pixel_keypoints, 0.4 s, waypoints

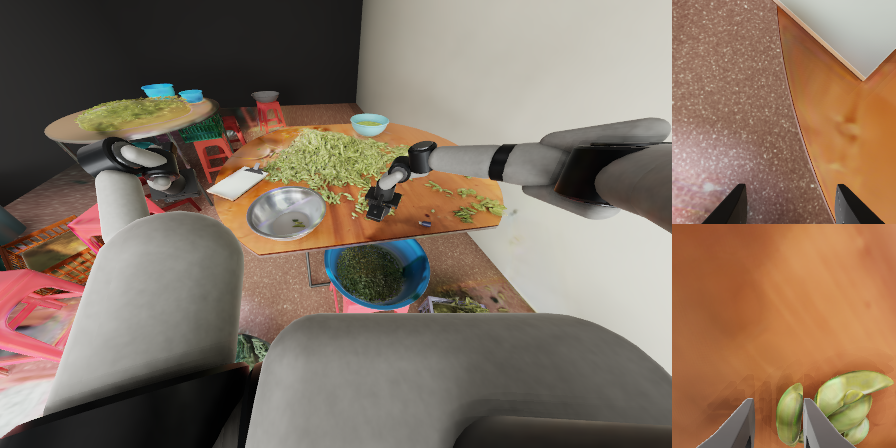R 147 -26 649, 0 69 72, -90 -31 29, 20. L -430 -93 561, -21 10 97, 94 -25 23, 37. Base. Camera 468, 0 -70 -72

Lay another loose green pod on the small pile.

R548450509549495505535488510 L330434500370451502344458499
